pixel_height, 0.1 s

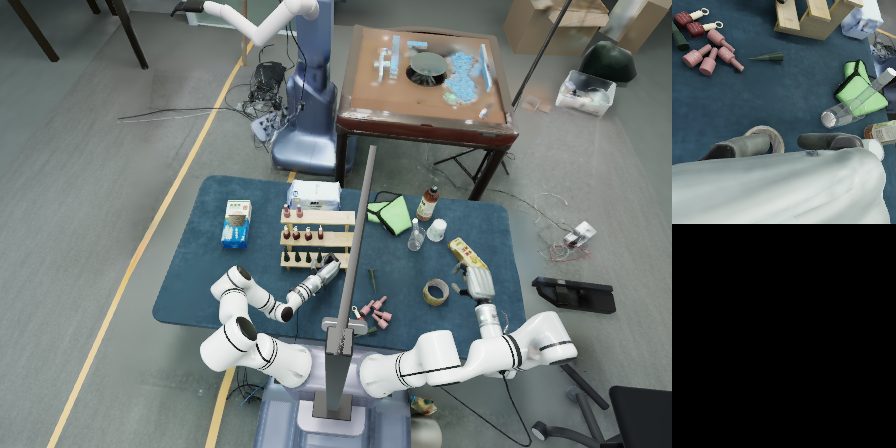R 424 1101 485, -51 75 42, 16 -39 91, 26, tips -3 100 121, -12 126 142, -19 82 91, -37 86 78, -52 84 64. L -38 1261 637, -38 41 83, 91 0 41, 26, tips -30 93 117, -27 116 153, -7 83 92, 3 93 75, 22 92 73. Camera 1327, 2 84 54, 100 -2 0

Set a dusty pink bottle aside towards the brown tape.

R453279226500500500509t500500500i500501500 L320259069500500500505t500500500i500500500
